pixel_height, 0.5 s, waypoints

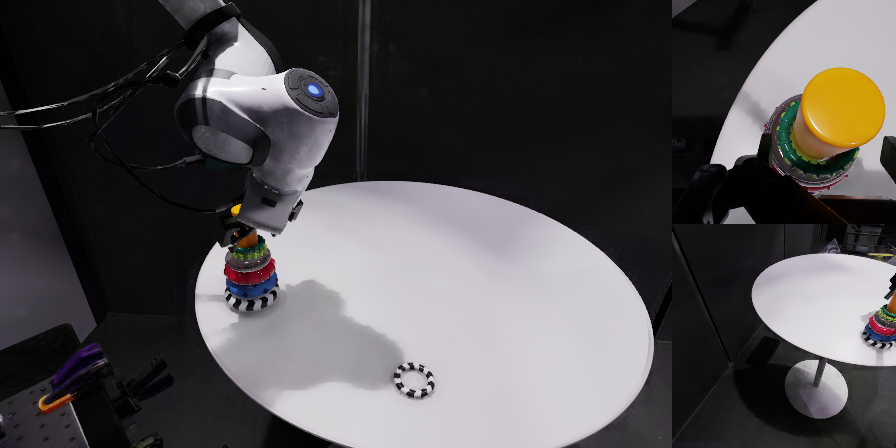R -154 358 598, -37 82 44, 77 0 64, 80. Camera 491, 0 48 88, 100 1 0

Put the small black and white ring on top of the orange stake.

R342306092499501501501
